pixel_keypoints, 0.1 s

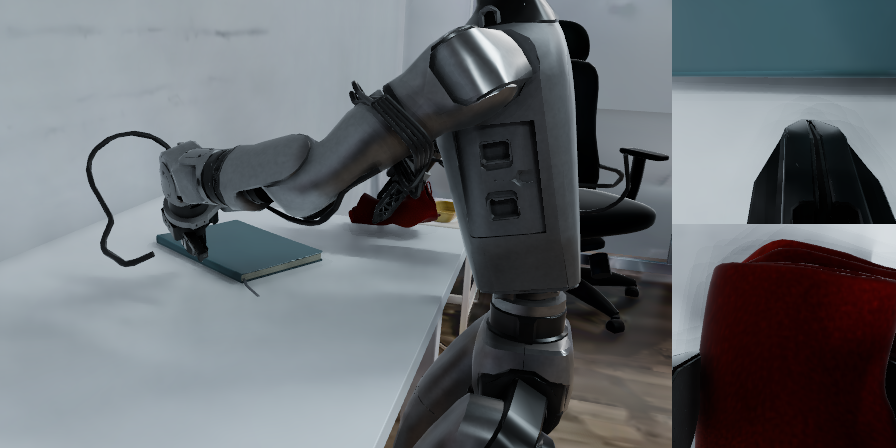R 70 -19 1146, -58 77 28, 9 -28 96, 62. L -191 34 929, -10 59 80, 56 70 -44, 0. Camera 334, 3 -96 -28

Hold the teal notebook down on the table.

R582381500539473512537464478 L367476517371563514363549514
